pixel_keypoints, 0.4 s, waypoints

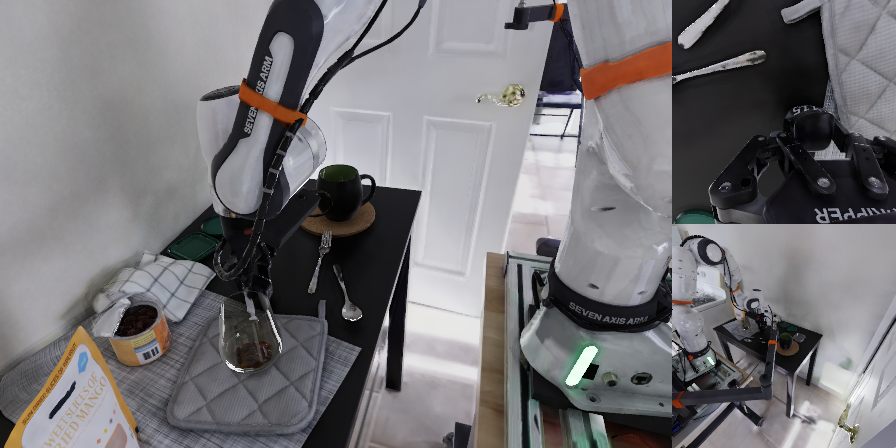R -141 111 772, 3 84 54, -41 51 -76, 48. Camera 541, -4 -84 -54

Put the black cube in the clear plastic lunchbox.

R410478502424557483415571522
